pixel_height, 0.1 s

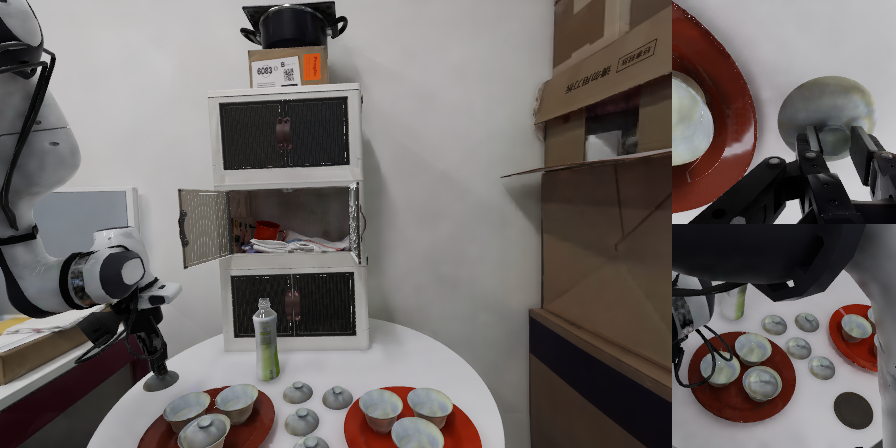R -427 368 655, 12 98 15, -77 0 64, 26. Camera 459, 0 6 100, 100 4 0

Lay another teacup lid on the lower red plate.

R162382053500502500474
